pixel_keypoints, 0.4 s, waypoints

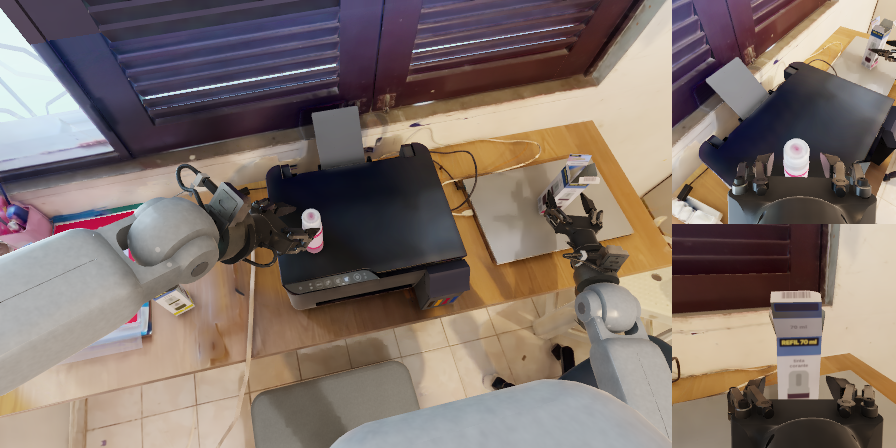R 539 -70 997, 8 -76 65, 100 7 -4, 75. L -56 -7 739, 46 -13 88, 73 62 -29, 60. Camera 985, 0 -43 -90

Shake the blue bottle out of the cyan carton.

R751539463711474466757480466 L380530451447523463408483460
